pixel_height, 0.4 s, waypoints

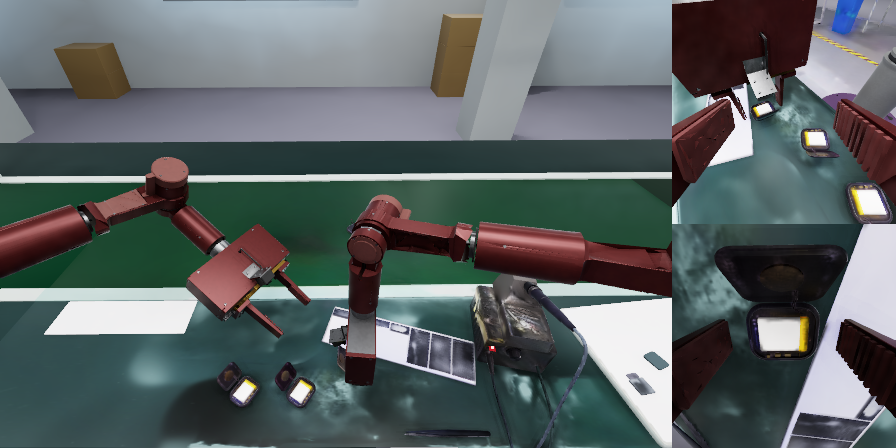R 42 588 313, 1 100 0, 9 0 100, 69. L -82 472 337, 75 47 -47, -53 1 -85, 69. Base. Camera 612, 0 63 78, 100 0 0

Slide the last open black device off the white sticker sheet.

R359362017501499500501 L290314140500500500501 B500500500
